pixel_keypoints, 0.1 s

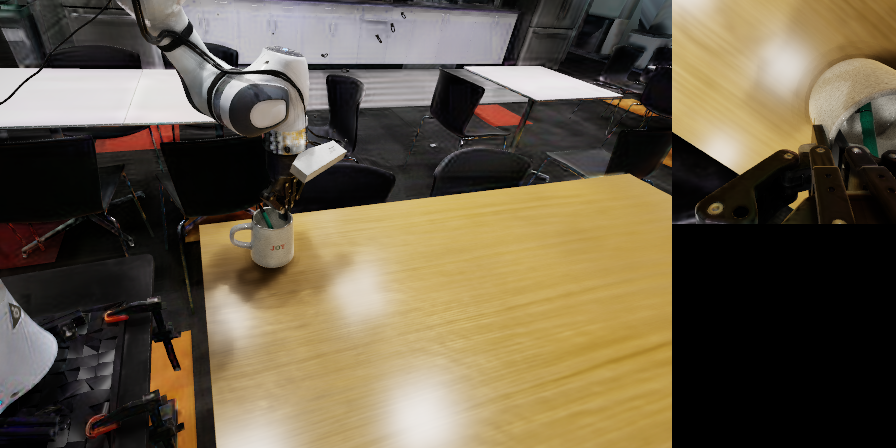R -115 -22 835, -7 79 61, -56 48 -68, 8. Camera 579, 9 -80 -59

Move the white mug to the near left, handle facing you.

R451417509460477521444495497
